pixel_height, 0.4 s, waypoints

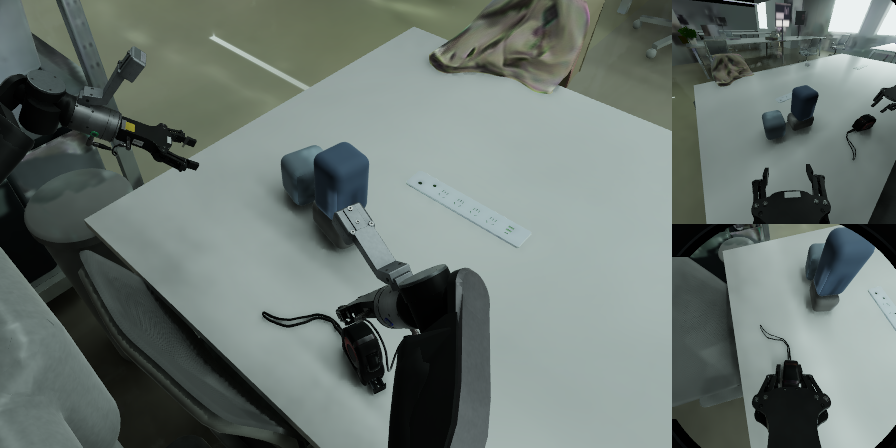R 27 700 478, -32 80 51, 87 3 50, 29. L -284 660 805, 81 57 17, 22 -3 -97, 70. Camera 853, 0 73 68, 100 0 0

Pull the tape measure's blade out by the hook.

R359338077476506485541 L190153193500500500500
